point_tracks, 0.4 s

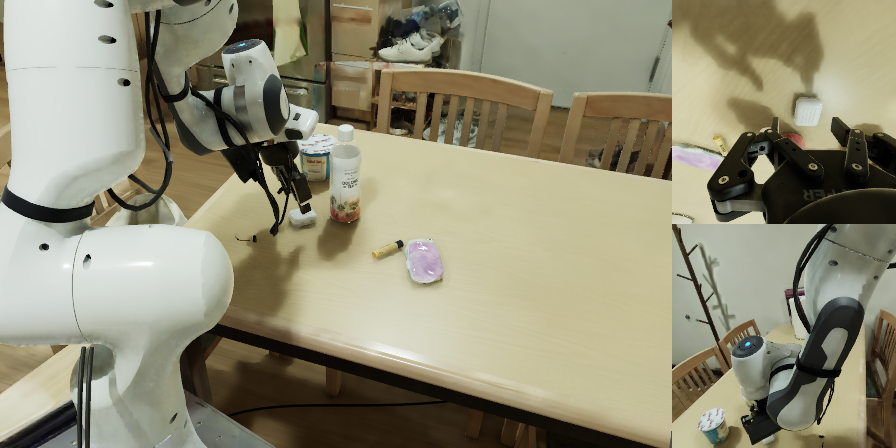R -79 -48 1210, 22 72 66, -47 -51 72, 73. Camera 732, 0 -81 -58
0: (280.6, 153.4, 1.131)
1: (307.2, 211.9, 1.176)
2: (287.8, 189.9, 1.243)

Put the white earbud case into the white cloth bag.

0: (281.9, 150.1, 1.145)
1: (308.9, 207.6, 1.191)
2: (289.4, 185.8, 1.258)
